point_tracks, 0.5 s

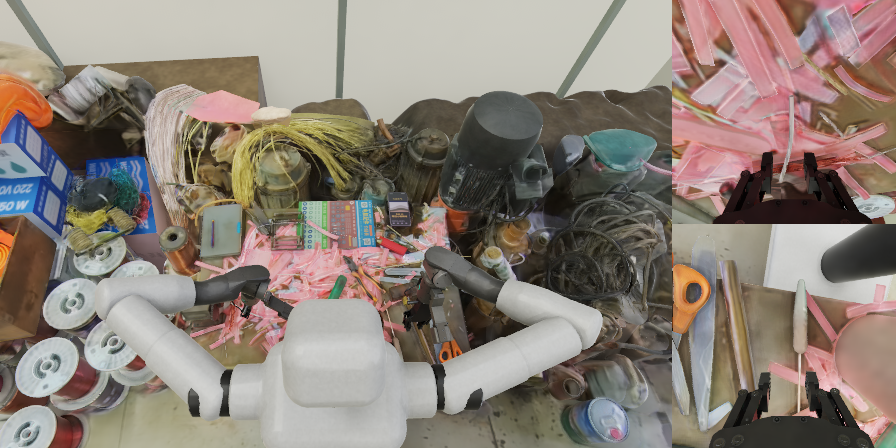R 233 305 1188, -13 74 66, -96 7 -27, 32. L -280 273 1284, -24 43 87, -32 81 -49, 29. Camera 1292, 2 -52 -86
0: (425.1, 301.8, 1.109)
1: (421.9, 325.2, 1.195)
2: (406.0, 327.7, 1.181)
10: (250.9, 298.8, 1.179)
11: (245.8, 315.8, 1.272)
12: (252.2, 302.0, 1.296)

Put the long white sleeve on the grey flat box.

0: (425.1, 301.8, 1.109)
1: (422.0, 325.1, 1.195)
2: (405.9, 327.7, 1.181)
10: (252.1, 300.1, 1.181)
11: (245.3, 316.8, 1.273)
12: (251.9, 302.5, 1.298)
